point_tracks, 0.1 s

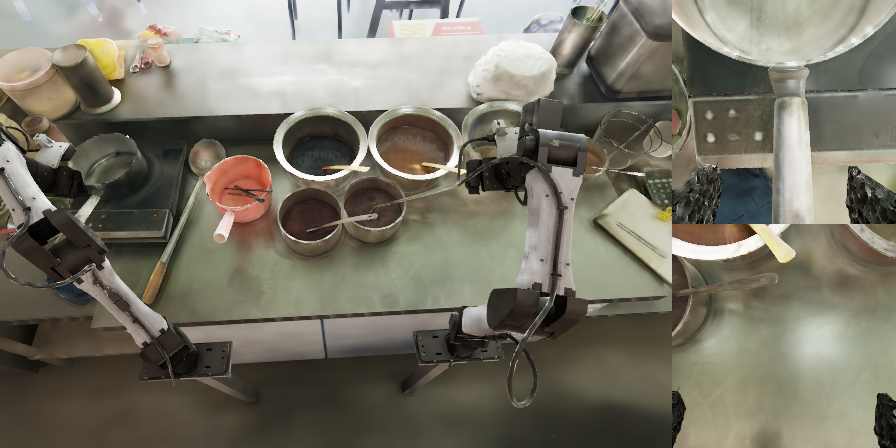R 331 -91 815, -2 7 100, 100 -5 2, 94. L -646 -79 924, 0 23 97, 100 5 -1, 63. Camera 959, 0 -50 -87
0: (517.7, 169.8, 0.695)
1: (463.6, 183.0, 0.813)
2: (516.1, 180.7, 0.816)
10: (32.6, 173.9, 0.807)
11: (87.7, 192.3, 0.924)
12: (54.1, 190.7, 0.924)

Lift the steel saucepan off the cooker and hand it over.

10: (37.3, 175.8, 0.820)
11: (91.1, 193.8, 0.936)
12: (57.6, 192.4, 0.937)
